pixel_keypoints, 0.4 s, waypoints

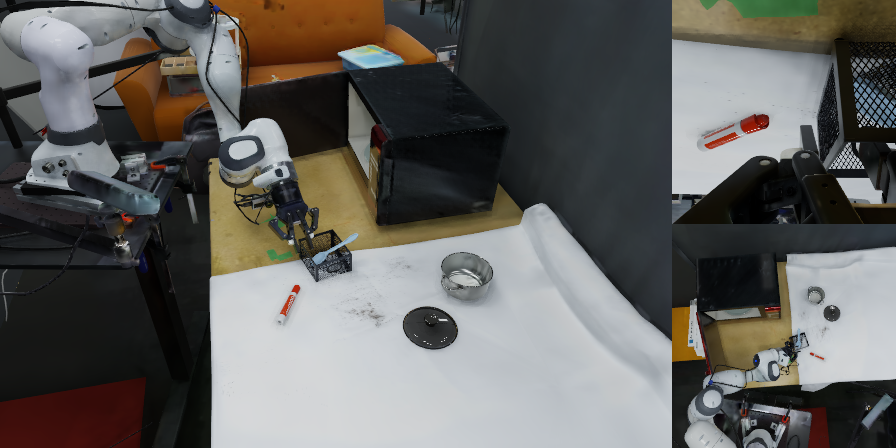R -82 59 1288, 33 94 -13, 90 -27 34, 32. Camera 899, 0 -79 -62

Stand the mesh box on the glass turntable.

R453469500457539499479529501
